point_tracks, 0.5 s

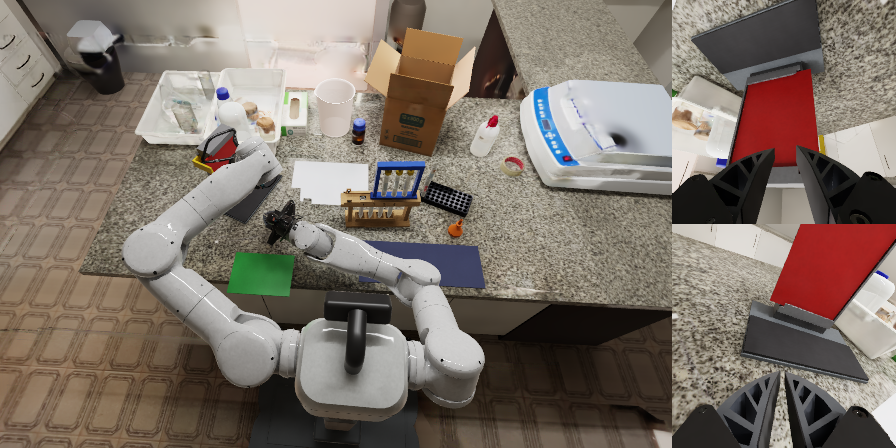R -231 -24 1205, -69 -31 65, 48 -87 9, 5. L -313 -175 1085, -49 -8 87, -71 61 -34, 29. Camera 1079, 1 -54 -84
0: (289.3, 228.3, 1.126)
1: (266.1, 220.1, 1.204)
2: (269.7, 213.7, 1.206)
10: (243.7, 164.2, 0.981)
11: (226.7, 171.1, 1.077)
12: (239.8, 162.2, 1.094)

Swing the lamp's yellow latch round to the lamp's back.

0: (276.5, 231.5, 1.140)
1: (255.0, 222.7, 1.219)
2: (259.6, 217.7, 1.225)
10: (232.3, 157.5, 0.995)
11: (211.6, 171.0, 1.077)
12: (222.0, 160.8, 1.099)
